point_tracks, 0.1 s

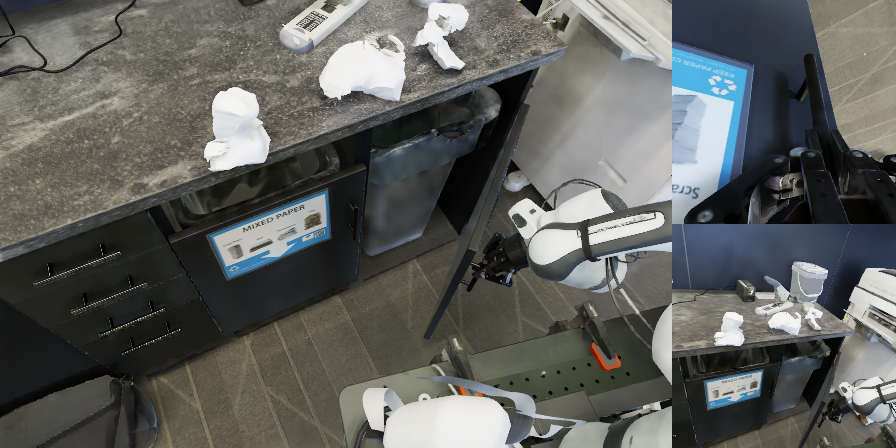R 330 109 1108, -48 43 77, -10 84 -53, 14. Camera 685, 0 -52 -85
0: (518.6, 251.4, 1.015)
1: (478.2, 264.7, 1.116)
2: (479.0, 277.7, 1.099)

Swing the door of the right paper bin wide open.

0: (538.8, 252.6, 1.011)
1: (496.5, 270.6, 1.105)
2: (498.1, 278.5, 1.095)
